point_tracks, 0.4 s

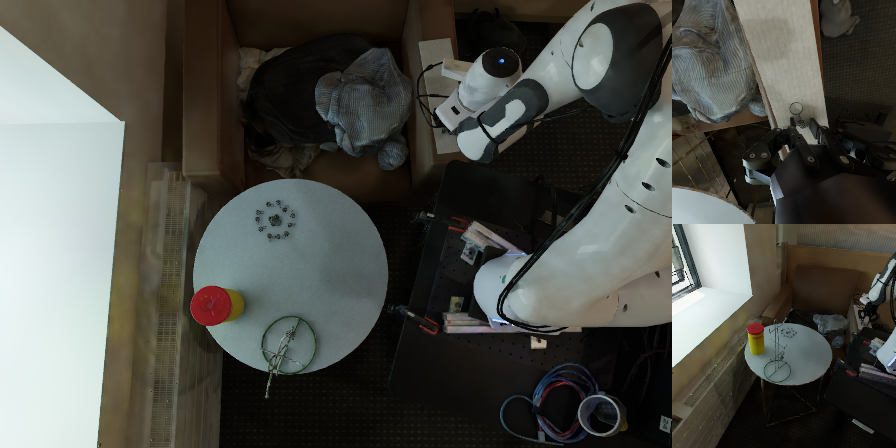R 311 -256 1126, -1 15 99, 98 17 -2, 32. Camera 1011, 0 -15 -99
0: (464.8, 110.9, 1.007)
1: (441.5, 127.9, 1.127)
2: (460.4, 131.0, 1.126)

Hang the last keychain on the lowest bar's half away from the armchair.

0: (465.7, 111.4, 1.004)
1: (448.3, 129.6, 1.123)
2: (455.7, 130.8, 1.123)
